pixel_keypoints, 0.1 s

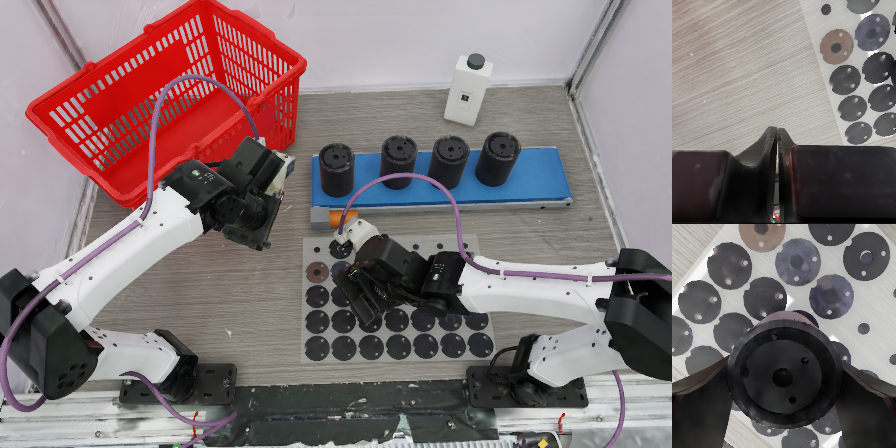R 62 120 928, -42 -1 91, 72 -61 33, 72. L -130 27 882, 17 12 98, 93 30 -19, 0. Camera 945, -2 -50 -87

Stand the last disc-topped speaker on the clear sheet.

R569612499512627496552570502 L401513500431526500420521500
